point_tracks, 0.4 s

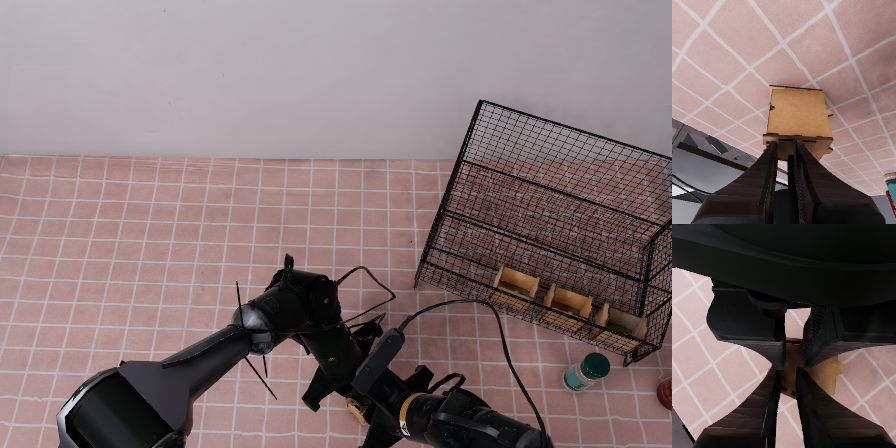R 52 258 844, -36 20 91, 62 -68 39, 14. L 33 238 852, 34 70 62, 65 -65 39, 12. Camera 939, 1 -47 -88
0: (412.9, 414.3, 0.735)
1: (365.5, 416.6, 0.838)
2: (379.7, 397.6, 0.851)
10: (330.4, 342.4, 0.777)
11: (366.3, 383.0, 0.858)
12: (352.1, 400.0, 0.845)

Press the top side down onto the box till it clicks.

0: (425.0, 428.9, 0.738)
1: (381.6, 428.1, 0.845)
2: (396.0, 408.6, 0.857)
10: (323.4, 351.7, 0.798)
11: (358.0, 387.4, 0.883)
12: (344.5, 403.8, 0.872)
